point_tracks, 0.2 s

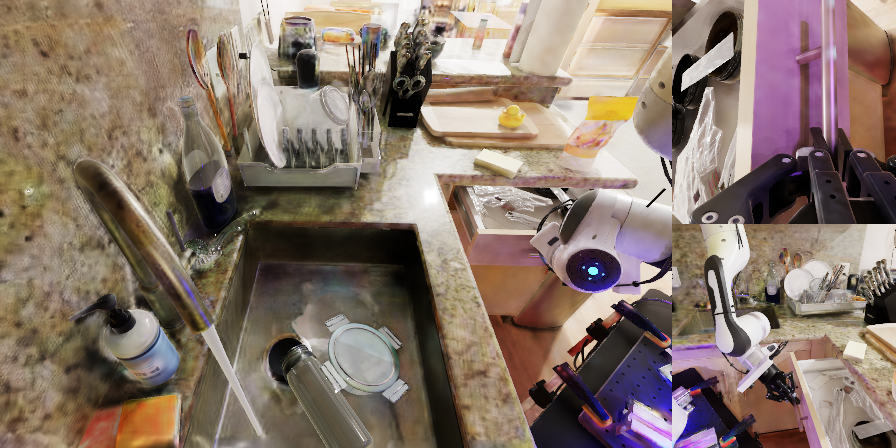R 575 80 814, 49 2 87, -2 100 -1, 12. Camera 669, 2 -73 -68
0: (572.4, 259.6, 0.710)
1: (565.5, 249.7, 0.814)
2: (565.3, 262.4, 0.814)

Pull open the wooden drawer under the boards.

0: (576.1, 259.9, 0.699)
1: (568.9, 253.1, 0.804)
2: (568.9, 261.2, 0.803)
